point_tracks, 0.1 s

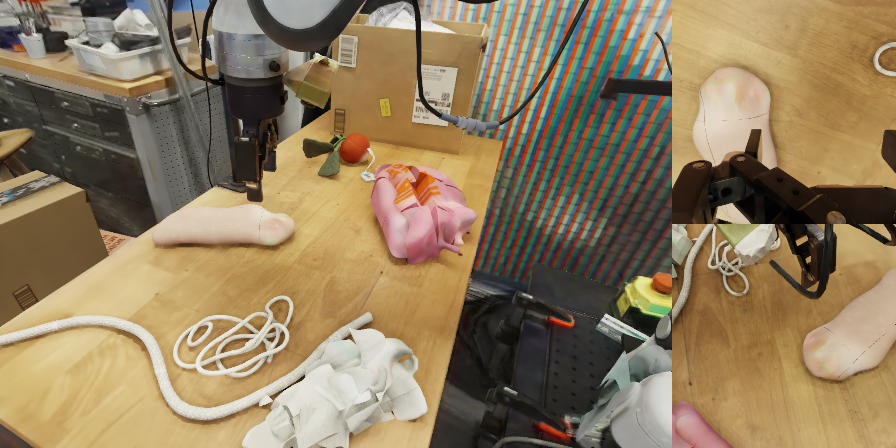R -111 -58 578, -4 81 59, -8 59 -81, 84. Camera 447, 4 -82 -57
0: (256.5, 108.2, 0.508)
1: (270.5, 169.8, 0.620)
2: (254.6, 204.4, 0.536)

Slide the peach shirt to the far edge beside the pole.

0: (254.4, 108.7, 0.506)
1: (268.7, 172.0, 0.617)
2: (252.7, 205.7, 0.531)
